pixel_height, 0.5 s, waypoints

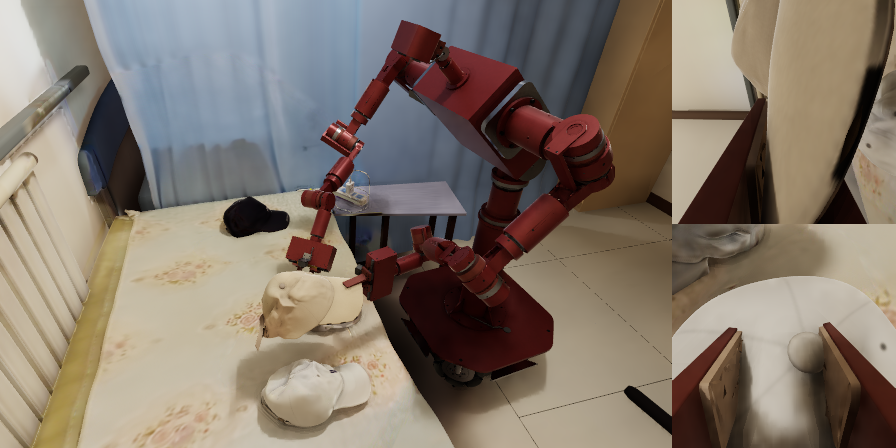R -108 858 920, -30 65 -70, -92 1 40, 28. L 33 748 800, -85 -7 -53, -5 100 -5, 6. Camera 988, 0 56 83, 100 0 0

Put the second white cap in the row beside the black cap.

R279270132499495500472 L327291173491504476494
